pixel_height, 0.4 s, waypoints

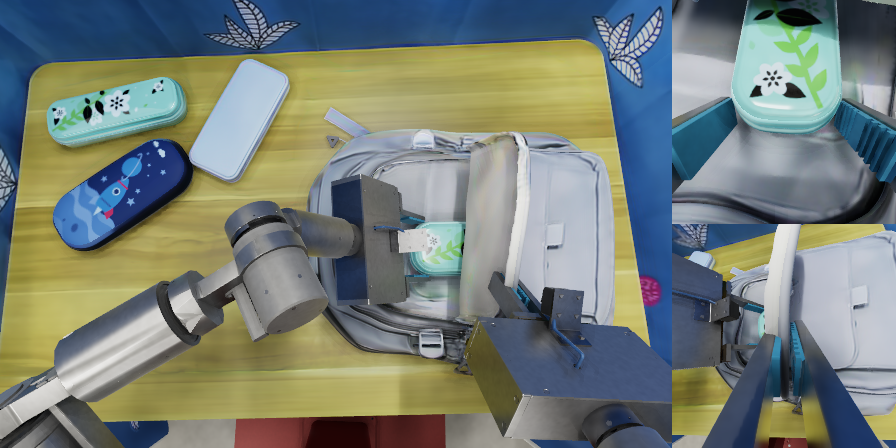R 169 452 13, -9 79 60, 98 17 -7, 6. L 98 587 72, 59 81 3, 5 1 -100, 74. Camera 654, -3 98 18, 100 3 0

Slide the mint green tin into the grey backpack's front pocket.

R506287202500500500494 L412249067500500501500
